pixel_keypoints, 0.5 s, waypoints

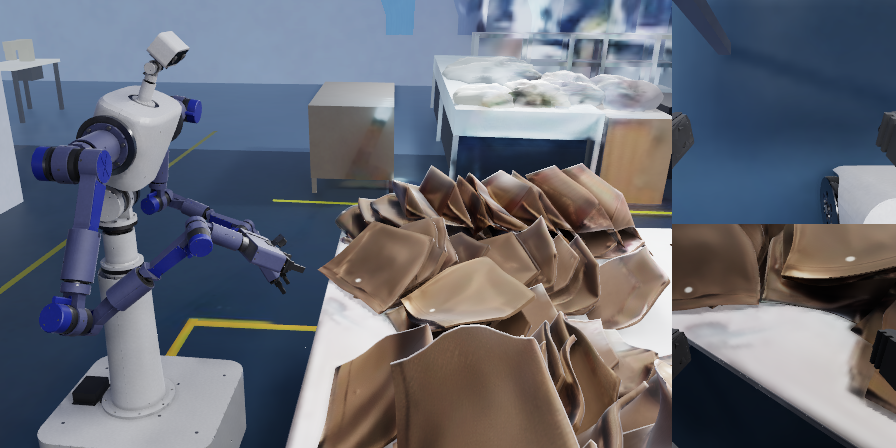R -112 101 1655, 78 33 53, 44 31 -84, 82. L -202 246 2513, 49 84 24, -10 32 -94, 82. Base. Camera 923, 0 -94 -34

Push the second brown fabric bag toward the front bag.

R419536500450547500465568500 L434555500447600500452585500 B516519511
